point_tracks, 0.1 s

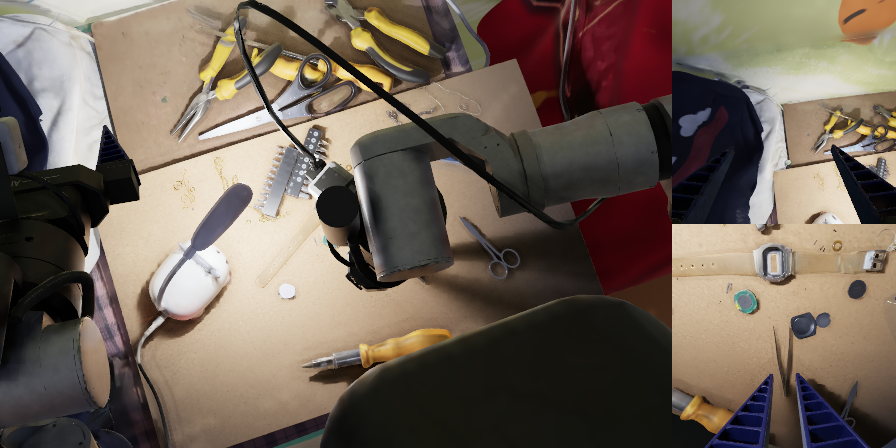R 70 35 1009, 0 16 99, 66 -75 12, 25. L -269 -76 817, -14 -70 70, 99 -17 3, 103. Camera 1033, 0 -15 -99
0: (404.9, 239.6, 0.890)
1: (384.0, 268.3, 1.006)
2: (408.9, 239.5, 1.012)
10: (37.1, 233.3, 0.733)
11: (115.0, 131.8, 0.819)
12: (-15.7, 153.7, 0.816)

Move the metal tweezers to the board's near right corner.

0: (404.3, 240.8, 0.896)
1: (384.0, 269.3, 1.012)
2: (408.2, 240.4, 1.018)
